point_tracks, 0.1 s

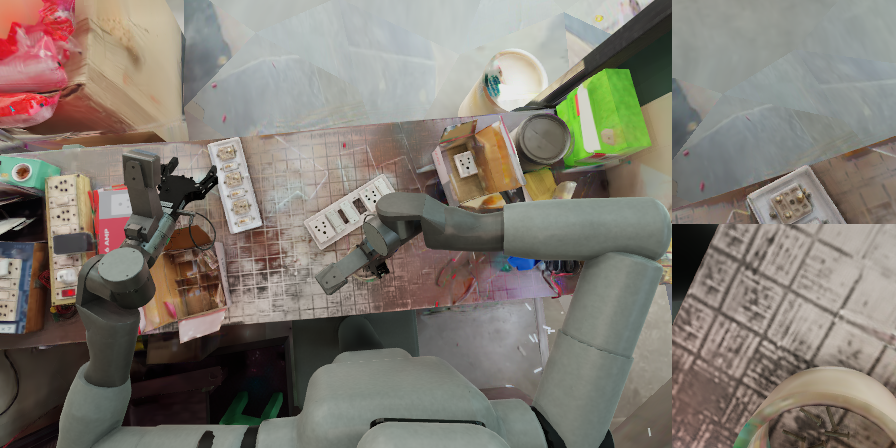R 75 97 878, -7 37 93, -54 -80 27, 4. L -279 -110 743, 17 -74 66, 98 21 -1, 70. Camera 927, 1 -10 -100
0: (377.6, 250.3, 0.766)
1: (371.5, 270.3, 0.874)
2: (365.6, 261.7, 0.881)
10: (165.0, 211.6, 0.665)
11: (215.9, 172.7, 0.743)
12: (171.0, 162.8, 0.744)

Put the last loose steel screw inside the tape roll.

0: (377.0, 250.9, 0.773)
1: (370.7, 270.1, 0.881)
2: (365.7, 262.7, 0.887)
